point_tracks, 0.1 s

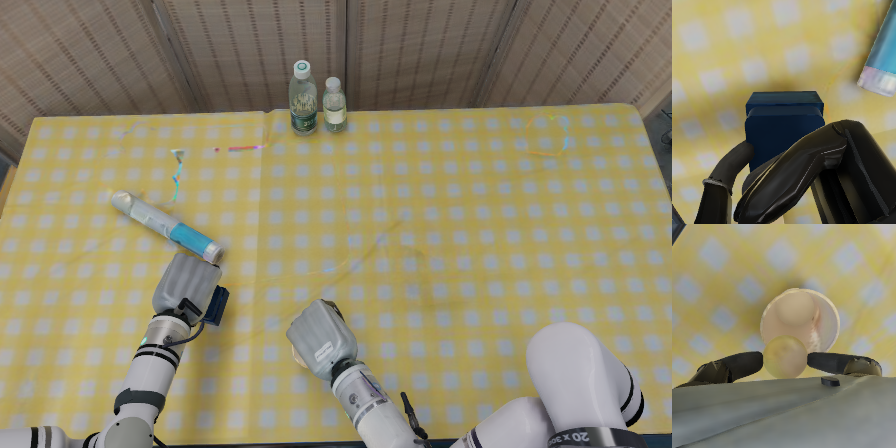R -19 199 747, 1 40 92, -73 -62 28, 35, tips -14 99 119, -25 128 135, -30 87 92, -42 91 72, -59 88 68. L -237 132 784, 1 40 91, 24 -89 39, 45, tips 6 90 122, 25 127 139, 32 81 94, 39 80 74, 53 87 60. Camera 872, -1 -40 -92
0: (322.0, 330.2, 0.637)
1: (336.8, 355.2, 0.739)
2: (312.9, 332.0, 0.755)
3: (-0.014, 0.099, 0.119)
4: (-0.025, 0.128, 0.135)
5: (-0.030, 0.087, 0.092)
6: (-0.042, 0.091, 0.072)
7: (-0.059, 0.088, 0.068)
10: (177.8, 279.5, 0.674)
11: (207.3, 282.0, 0.797)
12: (193.9, 317.4, 0.772)
13: (0.006, 0.090, 0.122)
14: (0.025, 0.127, 0.139)
15: (0.032, 0.081, 0.094)
16: (0.039, 0.080, 0.074)
17: (0.053, 0.087, 0.060)

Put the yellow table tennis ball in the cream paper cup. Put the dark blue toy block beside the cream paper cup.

0: (309.3, 334.5, 0.649)
1: (317.8, 351.2, 0.756)
2: (309.4, 342.9, 0.761)
10: (177.8, 279.6, 0.675)
11: (202.9, 294.2, 0.788)
12: (198.7, 305.1, 0.780)
13: (0.006, 0.090, 0.123)
